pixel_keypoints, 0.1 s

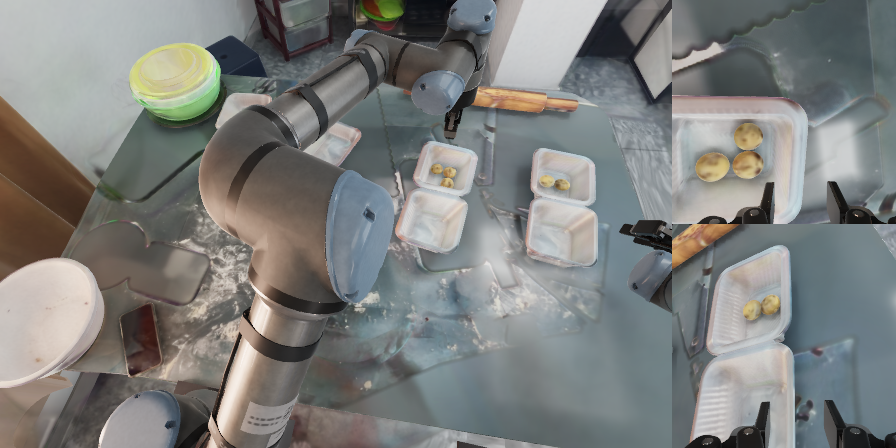R 604 20 712, -17 -19 97, 85 47 24, 40. L 284 -235 866, 19 36 91, 29 -91 30, 40. Camera 781, -6 -50 -86

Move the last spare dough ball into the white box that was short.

R860538500787506501805524499 L564306519568344516555374516
